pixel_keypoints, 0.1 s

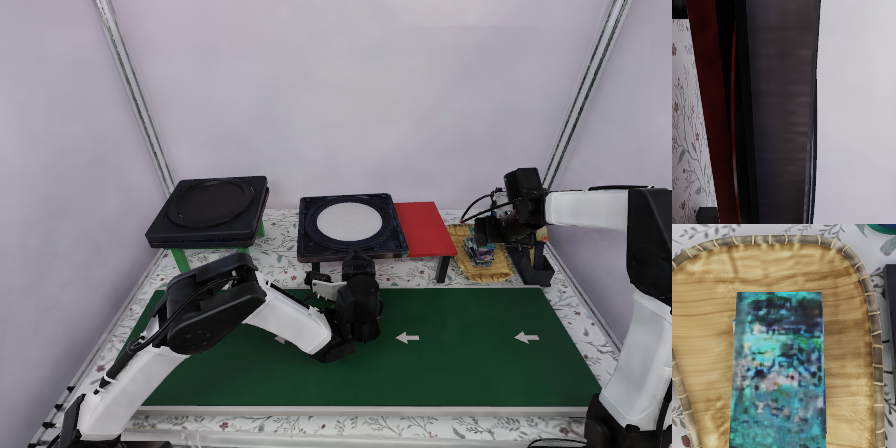R 396 36 859, 4 27 96, 100 0 -4, 80. L 42 78 768, -5 -62 78, -2 -78 -62, 41. Camera 667, -2 -80 -60

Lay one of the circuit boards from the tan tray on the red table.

R674501521634517520671519519 L523616502519537500518569505
